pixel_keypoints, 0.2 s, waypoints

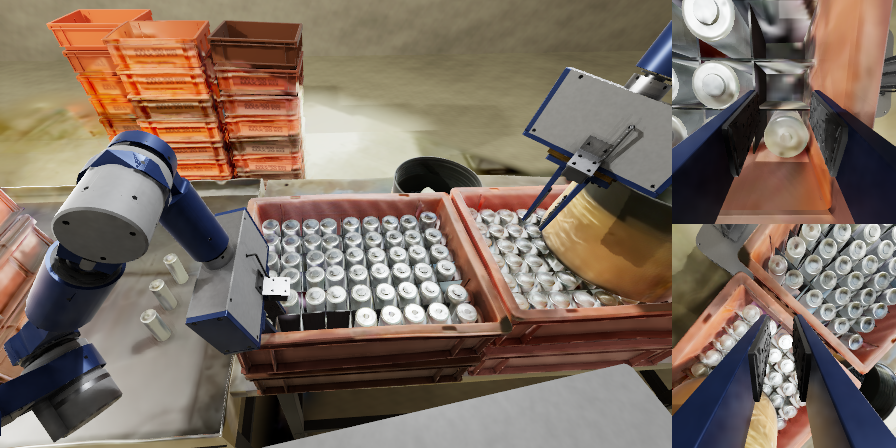R 285 -12 449, -26 75 61, -71 -57 41, 16. L -93 151 482, 22 67 71, 8 72 -69, 38. Base. Head -12 46. Camera 721, 1 -70 -71

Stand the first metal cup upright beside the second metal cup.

R767371500712497502690478498 L402585498437679495439622501 B500500500
